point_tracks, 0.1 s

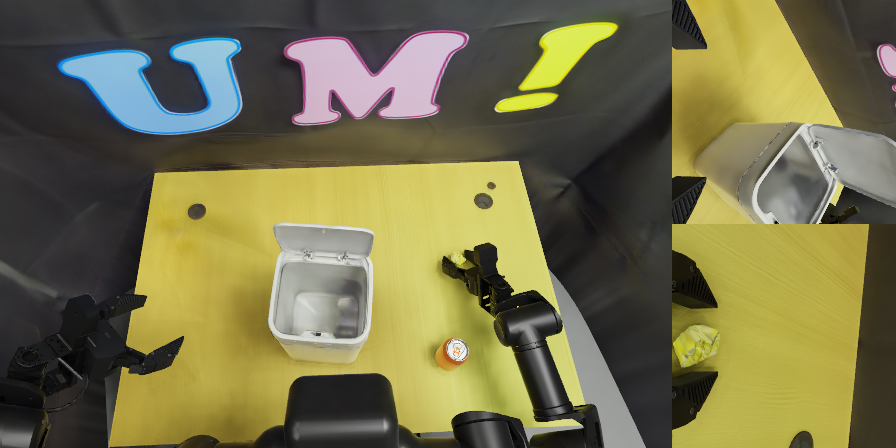R 351 98 1314, -23 -32 92, 95 -26 15, 61. L -318 179 862, 50 -18 85, 73 61 -31, 108. Camera 1230, 0 -46 -89
0: (477.2, 275.2, 1.204)
1: (443.2, 261.4, 1.308)
2: (468.7, 253.9, 1.320)
10: (112.1, 342.5, 0.761)
11: (191.1, 340.4, 0.843)
12: (149.8, 295.6, 0.882)

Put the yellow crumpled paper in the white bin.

0: (477.7, 274.7, 1.204)
1: (450.7, 258.7, 1.311)
2: (462.7, 255.1, 1.317)
